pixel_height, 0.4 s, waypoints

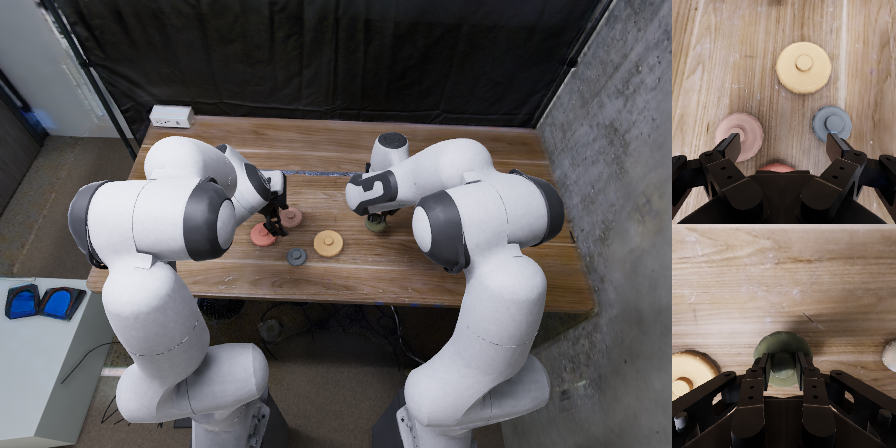R 147 1031 695, -1 100 1, 100 1 -2, 26. L -127 1013 664, 42 91 5, 6 3 -100, 85. Camera 1114, 2 84 54, 100 -2 0

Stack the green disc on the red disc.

R357216117499485499475 L307225102504493456501
